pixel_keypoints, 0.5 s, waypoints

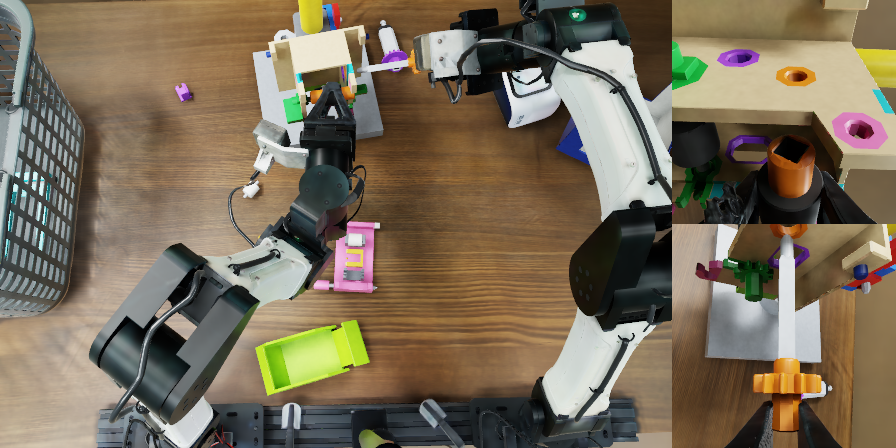R 133 -229 786, -65 -10 75, -15 -96 -25, 13. L -6 -174 780, 4 -95 30, -3 -30 -95, 27. Camera 903, 0 -29 -96

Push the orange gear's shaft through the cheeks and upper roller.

R671237500596266498595244502 L491429502494298507495322501
